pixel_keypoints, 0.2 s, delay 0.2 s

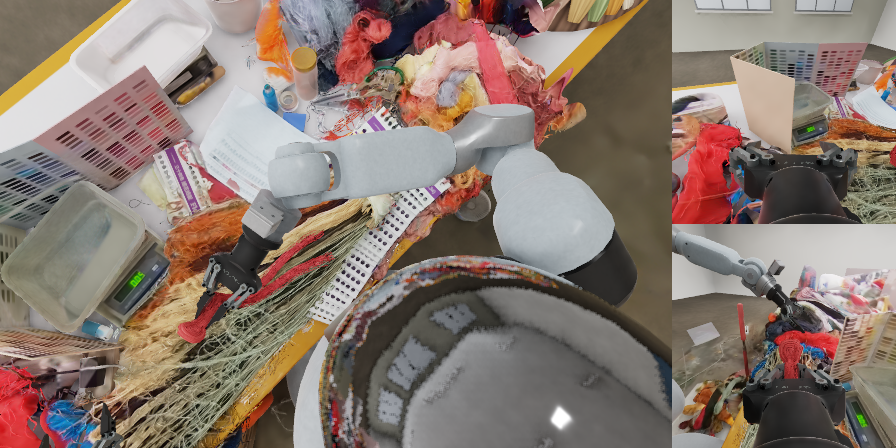R -219 160 730, -57 79 21, -80 -59 6, 22. L -425 318 724, -38 -58 72, 88 -46 9, 101. Camera 1020, 0 -22 -98

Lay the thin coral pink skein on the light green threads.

R384608564356688571347678569 L238881500276762500208817500
